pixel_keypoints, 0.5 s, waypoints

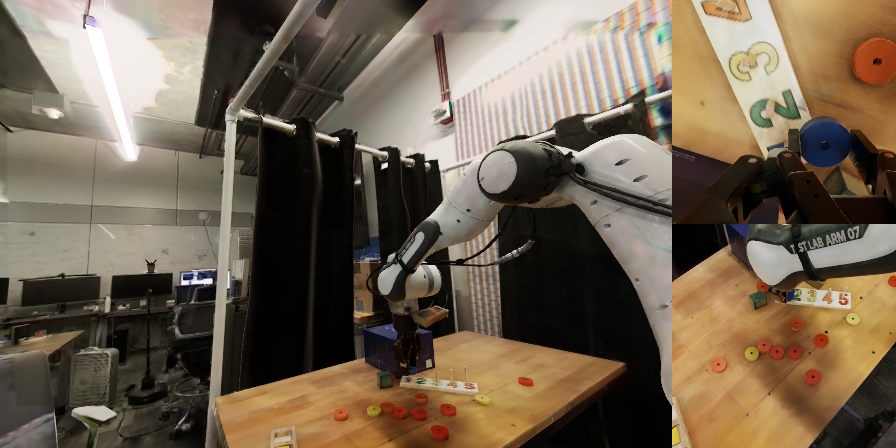R 221 432 813, 8 99 -11, -70 -3 -72, 36. Camera 379, -5 -99 14

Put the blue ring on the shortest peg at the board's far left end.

R568653535574712515571715547
